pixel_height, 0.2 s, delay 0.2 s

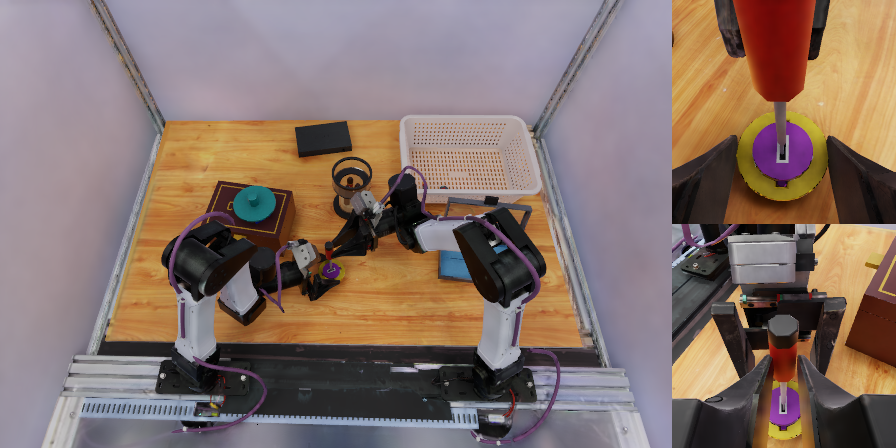R -17 845 429, -93 4 -36, -36 2 93, 18. L -27 943 423, 91 19 37, 38 -1 -92, 65. Camera 976, -1 86 50, 100 2 0

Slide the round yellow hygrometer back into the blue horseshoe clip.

R335252118496503501482 L330273024496500503459
